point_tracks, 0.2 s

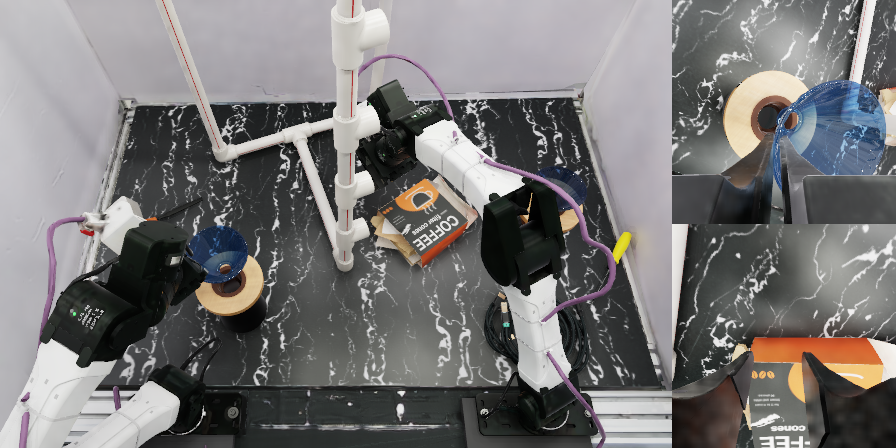R 94 -93 1059, -26 14 96, 80 -52 29, 35. L -225 64 803, -9 -32 94, 79 -61 -13, 5. Camera 976, -2 -50 -86
0: (404.8, 163.6, 0.944)
1: (371.6, 185.2, 1.051)
2: (392.6, 171.6, 1.067)
10: (174.5, 300.9, 0.690)
11: (196.5, 260.7, 0.802)
12: (184.5, 270.2, 0.805)

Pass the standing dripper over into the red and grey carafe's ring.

0: (404.9, 164.3, 0.946)
1: (371.6, 186.0, 1.052)
2: (393.0, 172.3, 1.069)
10: (174.6, 300.9, 0.690)
11: (195.4, 261.6, 0.802)
12: (185.7, 269.3, 0.805)
